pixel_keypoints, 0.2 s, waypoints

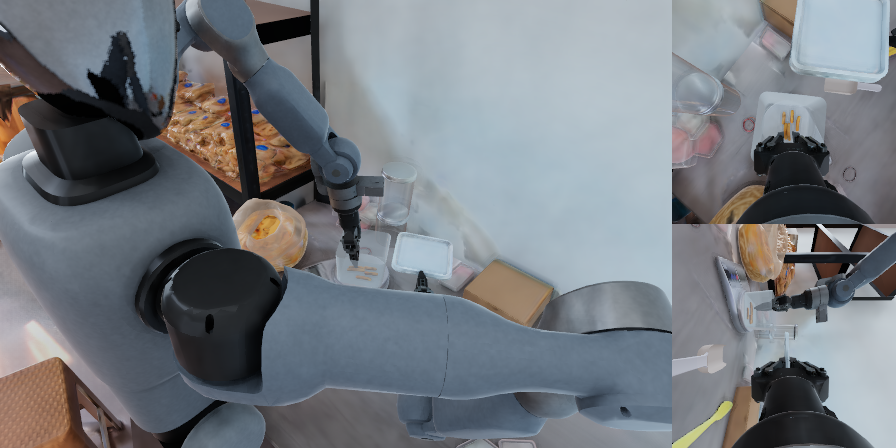R 180 111 896, 13 -59 79, 2 -80 -60, 9. L 51 97 1082, 15 79 59, -13 61 -78, 20. Camera 787, 1 -80 -60

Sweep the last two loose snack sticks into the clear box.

R586643500583583497585572503 L514498495519564492521545498
